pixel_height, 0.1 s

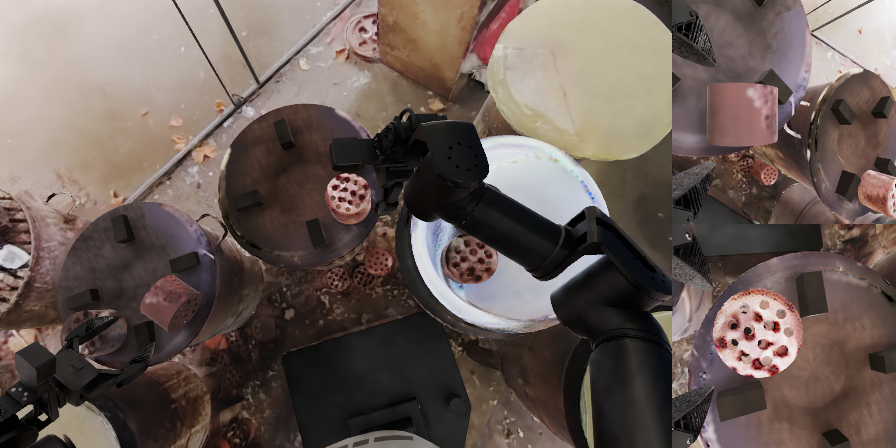R -1 774 231, -31 95 -3, -14 -1 99, 92. L -479 740 -65, 33 77 55, 85 0 -52, 92. Camera 857, -10 98 19, 100 10 0

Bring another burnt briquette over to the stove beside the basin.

R365194049499500500499 L140328118
